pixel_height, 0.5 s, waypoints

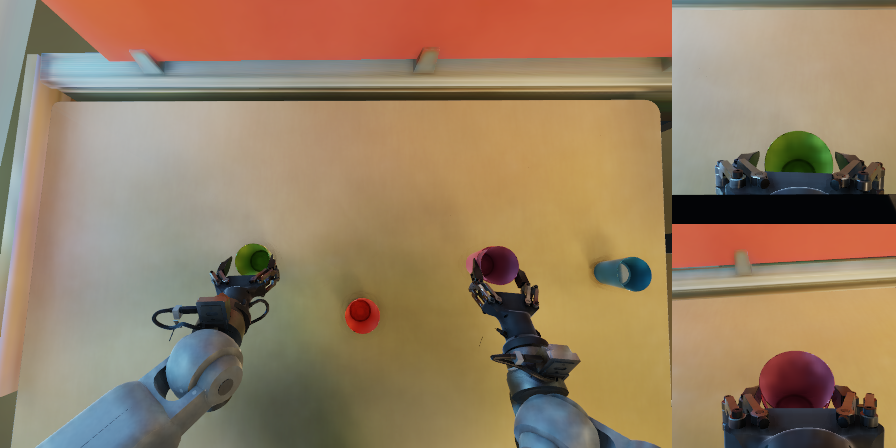R 315 668 -4, 6 65 76, 100 0 -7, 75. L -187 706 8, -3 83 56, 100 1 5, 89. Camera 808, -1 99 11, 100 1 0

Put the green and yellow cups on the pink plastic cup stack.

R448286169500479500460 L255259081529499501501
